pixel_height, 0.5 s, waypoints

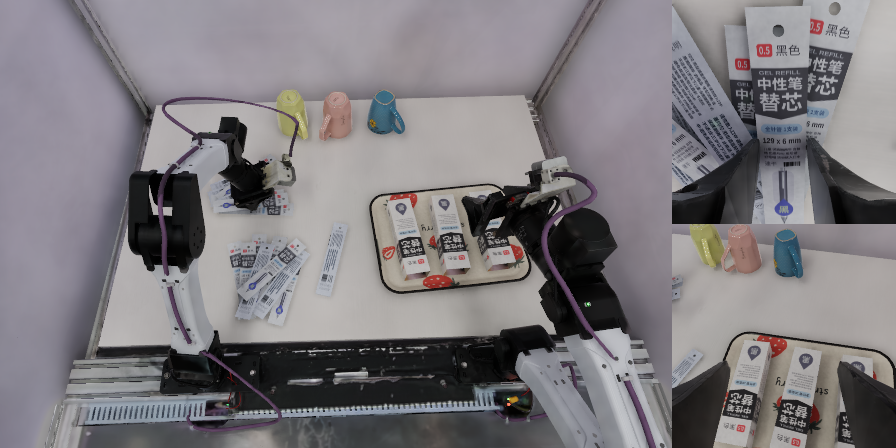R 266 626 380, -33 16 93, 94 8 32, 83. L -219 882 524, 32 94 10, 16 5 -99, 34. Camera 907, -1 89 46, 100 1 0

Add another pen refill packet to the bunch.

R489195280500500500500 L265200077499470499495
